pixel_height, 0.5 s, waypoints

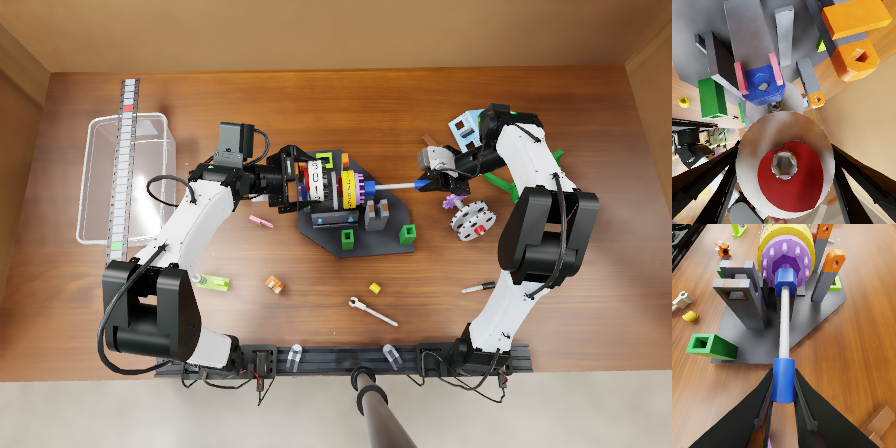R 194 792 347, -69 72 -6, -7 2 100, 20. L -52 732 328, 80 56 21, -6 -27 96, 84. Camera 894, -1 95 30, 100 1 0

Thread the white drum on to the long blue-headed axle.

R423184103500500500495 L315184146500500500459
